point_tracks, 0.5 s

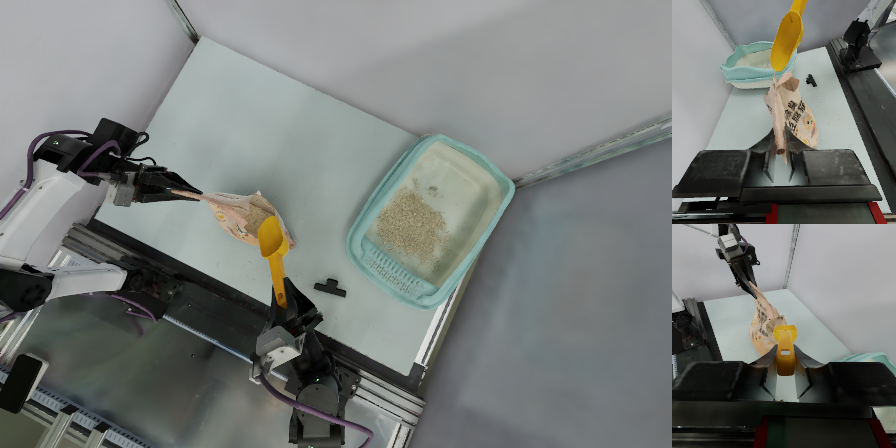R -102 119 532, -50 -85 17, 84 -52 -16, 21. L -327 -67 653, 93 35 11, -37 91 17, 12. Camera 907, 1 -11 -99
0: (312.3, 347.0, 0.512)
1: (272.5, 293.0, 0.535)
2: (290.4, 282.3, 0.529)
10: (140.9, 175.5, 0.640)
11: (191.5, 201.4, 0.656)
12: (195.4, 188.6, 0.651)

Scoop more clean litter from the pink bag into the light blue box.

0: (312.7, 346.6, 0.509)
1: (277.1, 289.7, 0.531)
2: (285.8, 284.5, 0.528)
10: (140.0, 174.1, 0.636)
11: (191.9, 197.1, 0.650)
12: (194.2, 188.9, 0.646)
